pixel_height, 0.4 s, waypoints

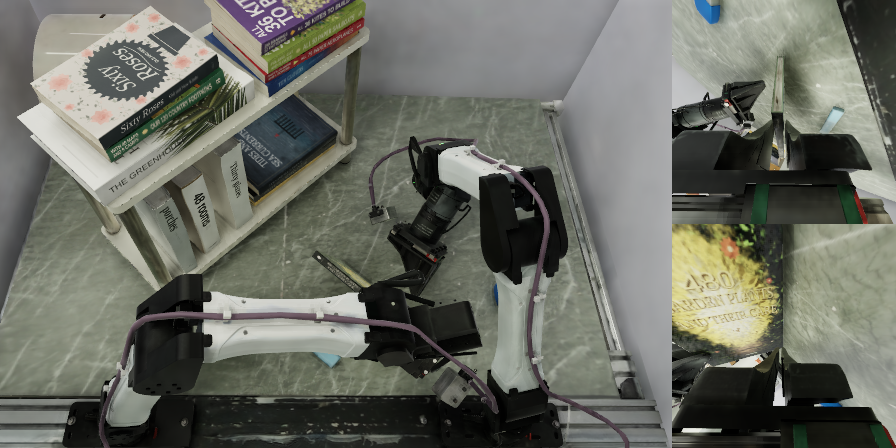R 178 910 415, -43 71 -55, 48 70 53, 0. L 130 823 316, 29 89 36, -59 46 -66, 14. Camera 957, 3 86 52, 100 -4 0

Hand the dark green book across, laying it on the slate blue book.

R418286049502498499500 L397318161502501500486
